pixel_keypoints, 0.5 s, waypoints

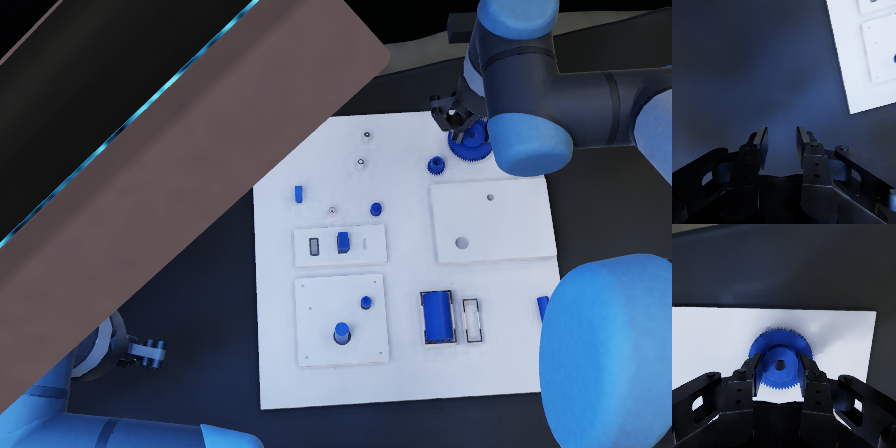R 180 -122 1119, 0 33 94, 100 -6 2, 31. L -220 127 867, 2 23 97, 98 18 -6, 27. Camera 1058, 0 -33 -94

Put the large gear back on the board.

R655290494612359495664355495 L247669500307695500258680500
